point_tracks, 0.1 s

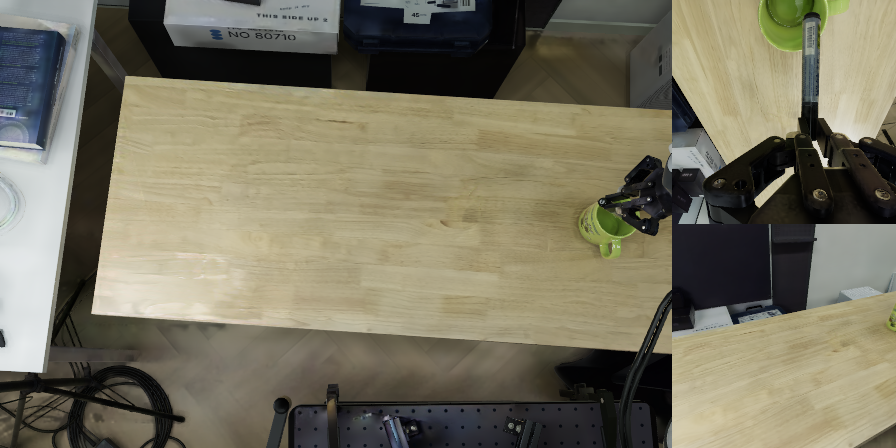R 481 -37 1142, -40 13 91, -15 97 -20, 15. Camera 1340, 0 -19 -98
0: (673.9, 190.6, 1.033)
1: (614.6, 193.1, 1.146)
2: (613.2, 212.5, 1.139)

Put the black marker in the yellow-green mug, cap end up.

0: (682.8, 192.6, 1.082)
1: (615.1, 195.1, 1.180)
2: (614.5, 206.1, 1.176)
